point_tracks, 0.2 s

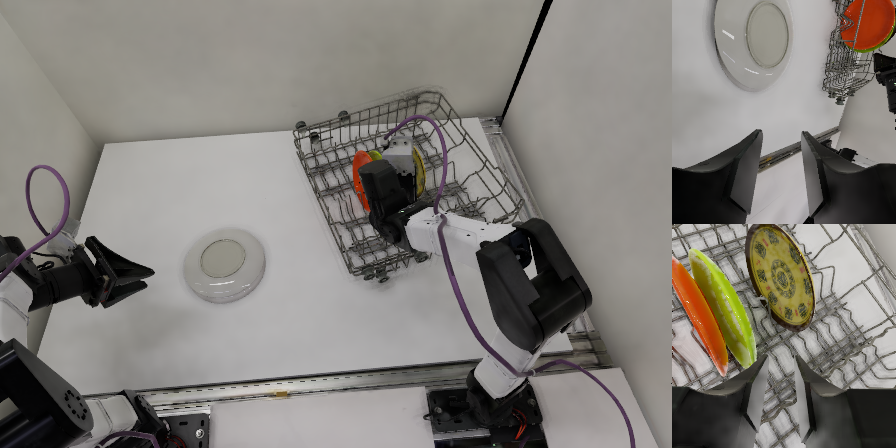R 150 -75 901, 31 -50 81, 94 5 -33, 25. L -365 99 761, 54 -20 82, 53 -67 -51, 39. Camera 846, -2 -56 -83
0: (393.4, 216.6, 0.804)
1: (393.6, 190.0, 0.909)
2: (414.1, 190.3, 0.894)
10: (72.1, 299.9, 0.662)
11: (145.3, 267.3, 0.745)
12: (136.3, 286.5, 0.776)

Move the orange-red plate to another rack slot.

0: (377.8, 220.0, 0.791)
1: (380.8, 192.2, 0.894)
2: (401.6, 192.9, 0.879)
10: (72.0, 299.8, 0.662)
11: (145.4, 267.2, 0.745)
12: (136.2, 286.6, 0.776)
